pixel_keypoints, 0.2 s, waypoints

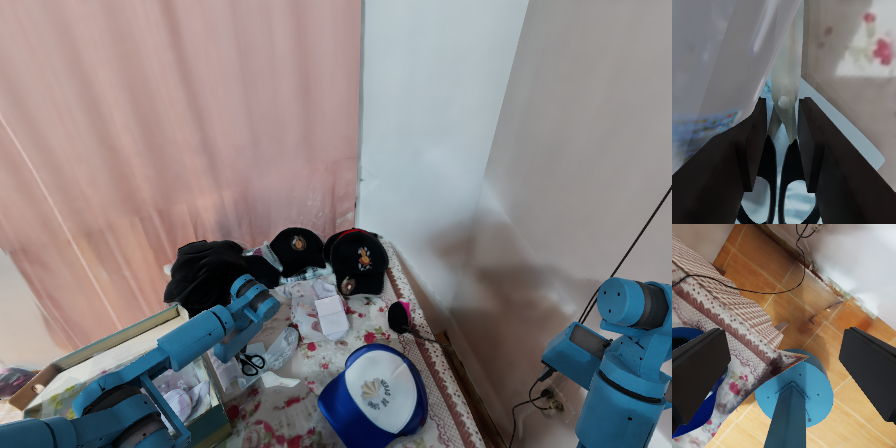R 428 308 593, 1 67 74, 73 50 -47, 72. L -274 362 899, -22 75 62, 52 -45 73, 19. Base. Camera 804, -1 -84 -54

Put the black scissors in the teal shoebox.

R768714500 L405657500406688492401695508 B500500500
